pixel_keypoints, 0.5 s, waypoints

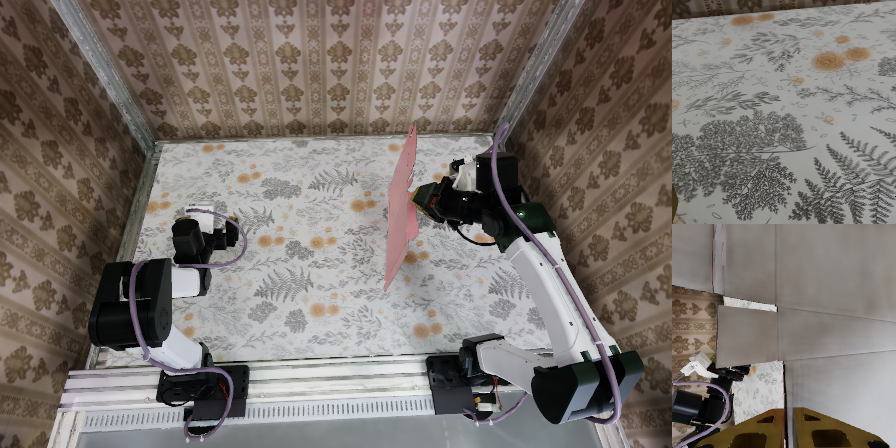R 168 -51 790, -65 -16 74, 60 49 63, 1. L -331 -10 996, -6 -56 82, 100 1 8, 93. Camera 935, 1 -52 -86

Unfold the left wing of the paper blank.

R631473498577459499580464494 L366535499399495500353494499
